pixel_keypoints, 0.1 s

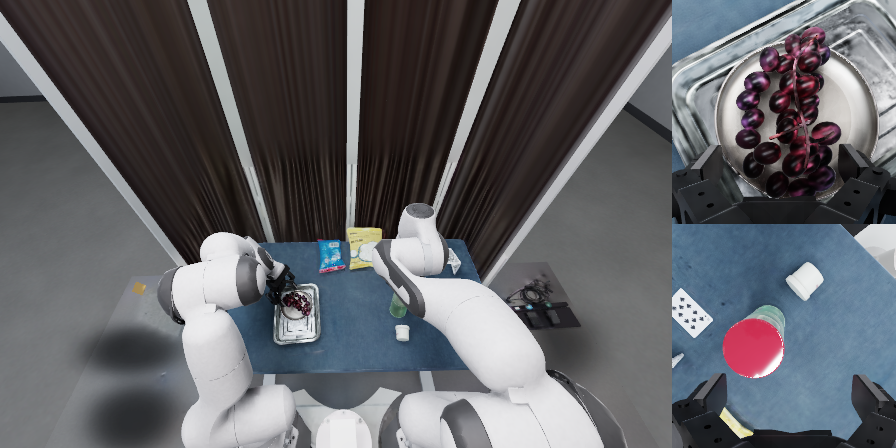R 221 182 968, 3 66 75, -75 51 -42, 85. L -196 305 1223, 47 73 50, -44 68 -58, 82. Camera 1150, -3 -66 -75

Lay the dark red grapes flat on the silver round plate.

R571550500576568500555595500 L432569475442611478454584473
